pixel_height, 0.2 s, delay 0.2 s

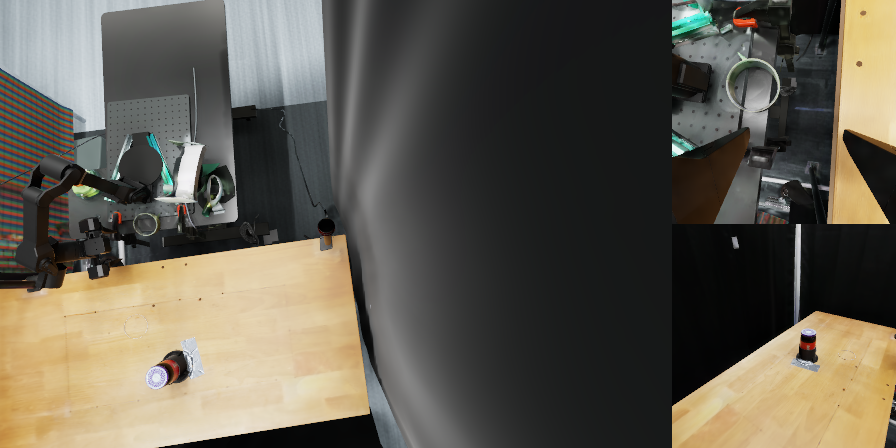R -718 1174 117, 37 91 20, 21 13 -97, 86. Camera 1259, 0 99 16, 100 0 0

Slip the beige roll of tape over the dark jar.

R130232043527480468500
